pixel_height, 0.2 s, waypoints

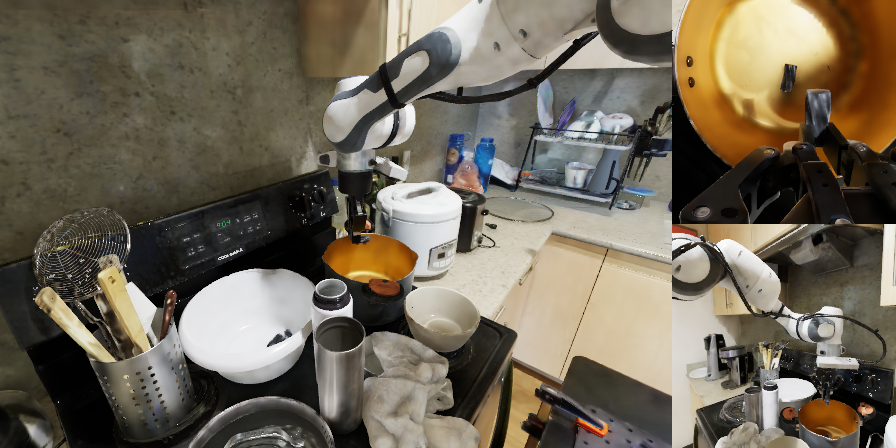R 38 358 692, 1 100 -1, 14 -1 -99, 10. Camera 542, -1 42 91, 100 2 0

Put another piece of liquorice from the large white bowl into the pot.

R367240163501500501490
